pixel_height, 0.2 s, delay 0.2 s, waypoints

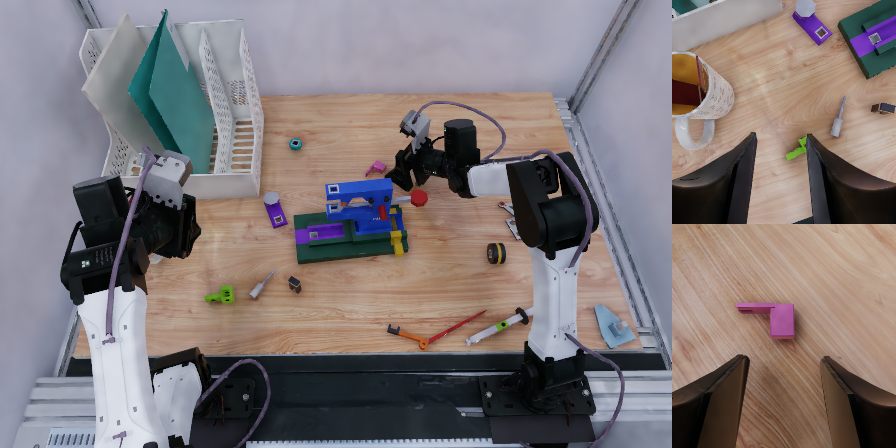R 132 882 707, -74 41 53, 58 0 81, 51. L -256 681 426, 25 57 78, 94 4 -33, 31. Camera 920, -1 85 53, 100 1 0

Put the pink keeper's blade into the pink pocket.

R387165029500500500501 L187225240499500500499
